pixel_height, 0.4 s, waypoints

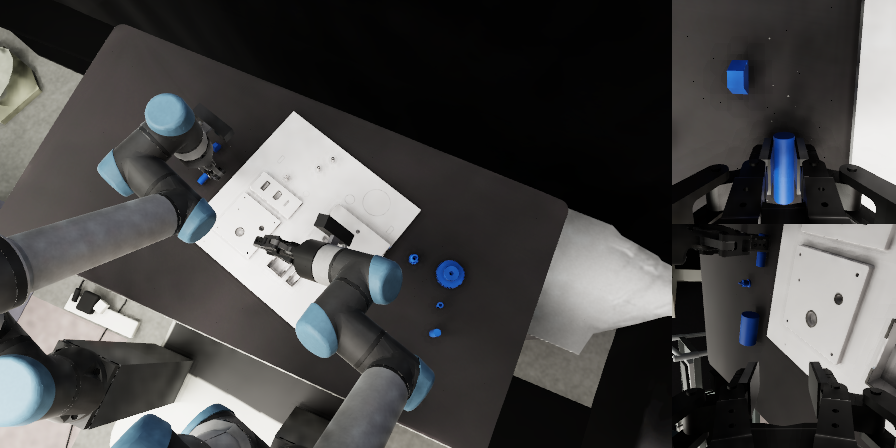R -134 1009 205, -76 57 32, 53 82 -22, 35. L -289 1109 405, 1 100 1, 77 0 -64, 14. Camera 1130, 0 97 24, 100 0 0

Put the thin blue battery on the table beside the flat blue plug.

R268247122500500500499 L209169024500500500515
